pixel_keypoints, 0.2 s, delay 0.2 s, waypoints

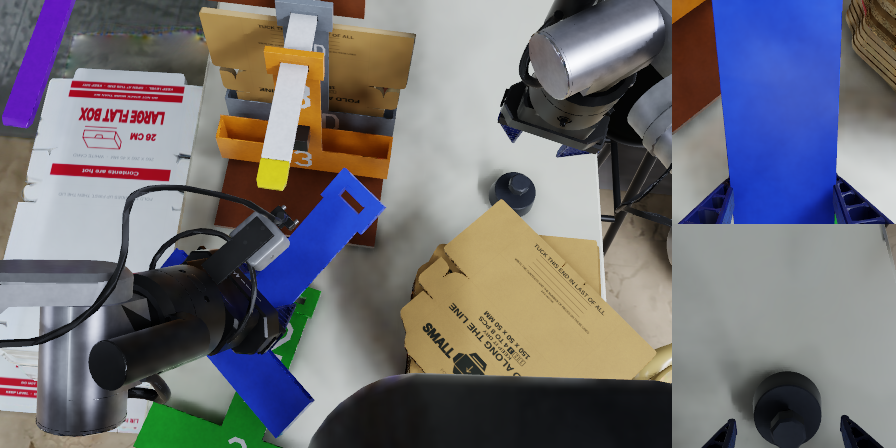R 266 -106 880, 8 15 99, 93 33 -13, 59. L -70 74 755, 46 -8 88, 67 69 -28, 54. Camera 891, 0 -36 -93

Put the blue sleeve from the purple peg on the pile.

R723337499669365500731395499 L432642454497641475462590465
